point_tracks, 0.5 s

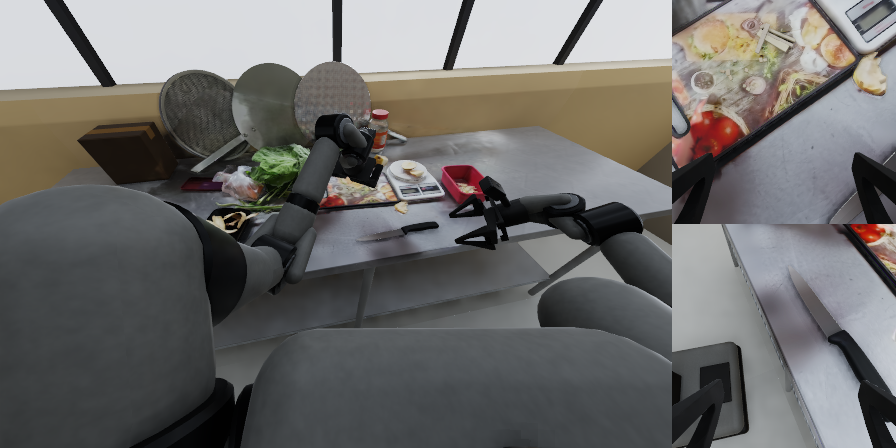R 308 7 543, -80 28 53, 21 -70 68, 89. L 70 -136 643, 27 20 94, 89 33 -32, 89. Base. Camera 523, 0 -69 -72
0: (515.7, 212.1, 0.479)
1: (461.2, 243.3, 0.506)
2: (453.4, 212.7, 0.581)
10: (351.5, 159.7, 0.530)
11: (376.5, 183.9, 0.625)
12: (343.1, 174.4, 0.660)
base: (0.000, 0.000, 0.000)

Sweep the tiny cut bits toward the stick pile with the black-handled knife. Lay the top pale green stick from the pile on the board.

0: (515.7, 212.2, 0.479)
1: (461.1, 243.3, 0.507)
2: (453.4, 212.7, 0.581)
10: (351.5, 159.7, 0.530)
11: (376.6, 183.8, 0.625)
12: (343.2, 174.4, 0.660)
base: (0.021, 0.014, -0.011)
